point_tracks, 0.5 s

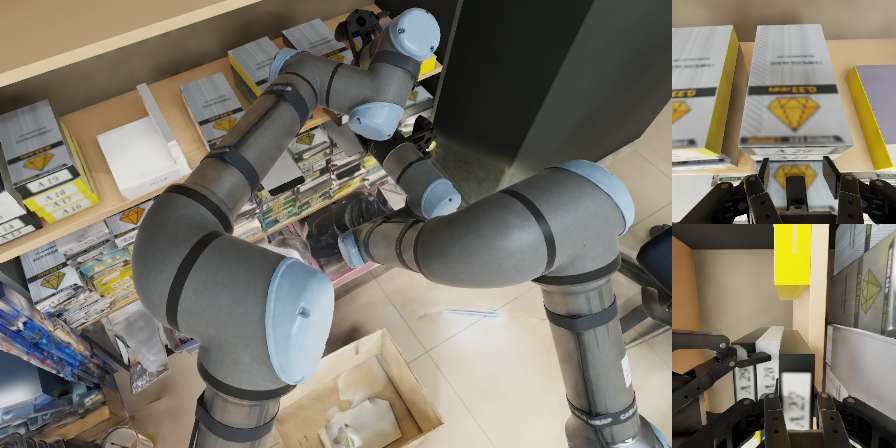R 33 -255 1009, -55 -71 45, 0 53 85, 30. L 23 -287 986, -31 -1 95, 86 -43 28, 60. Camera 1538, 0 -54 -84
0: (383.6, 141.5, 0.955)
1: (351.3, 97.9, 0.988)
2: (350.6, 115.2, 1.030)
10: (368.3, 71.8, 0.872)
11: (362.9, 82.5, 0.997)
12: (330.7, 95.6, 0.975)

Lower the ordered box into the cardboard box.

0: (388.4, 143.8, 0.938)
1: (355.4, 106.6, 0.988)
2: (355.3, 113.8, 1.005)
10: (368.6, 71.9, 0.872)
11: (363.3, 82.5, 0.997)
12: (331.0, 95.7, 0.975)
